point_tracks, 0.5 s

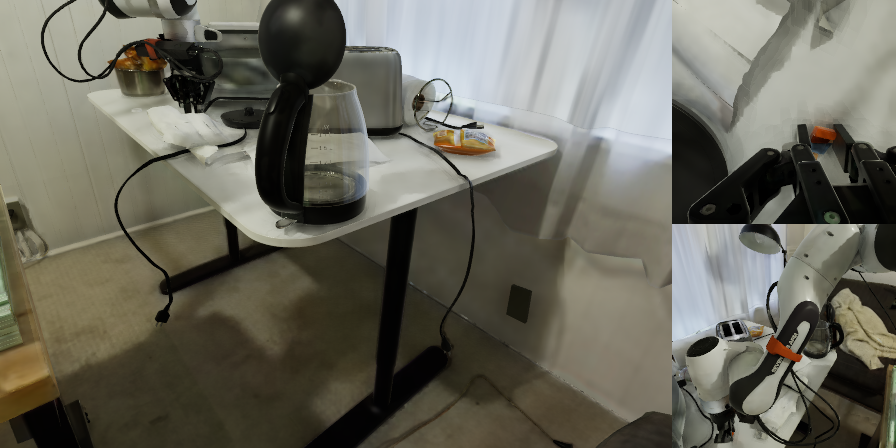R -366 -283 1049, -2 88 48, -96 -15 24, 25. Camera 273, 3 -88 -47
0: (186.3, 64.0, 0.991)
1: (201.2, 114.5, 1.043)
2: (186.1, 113.0, 1.054)

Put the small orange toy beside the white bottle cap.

0: (185.0, 62.3, 0.987)
1: (195.7, 112.7, 1.042)
2: (188.9, 112.0, 1.047)
